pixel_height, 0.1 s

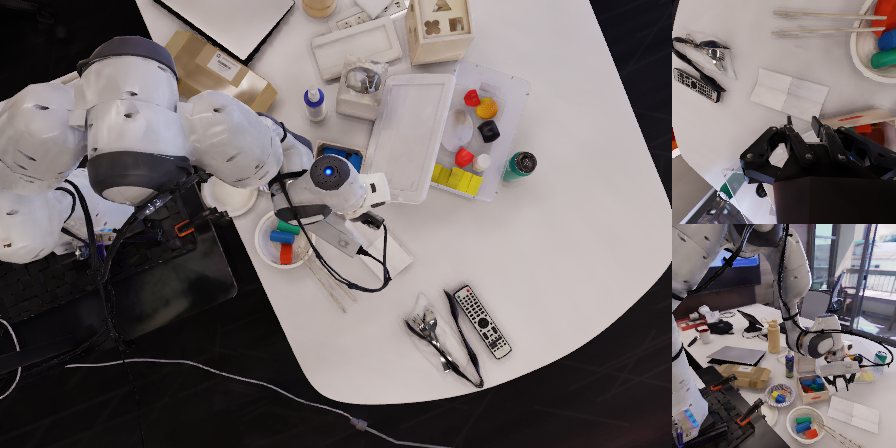R 70 1218 90, 23 95 -19, -80 30 52, 40. Camera 1342, 0 100 6, 100 0 0

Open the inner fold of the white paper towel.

R366220131501474509499
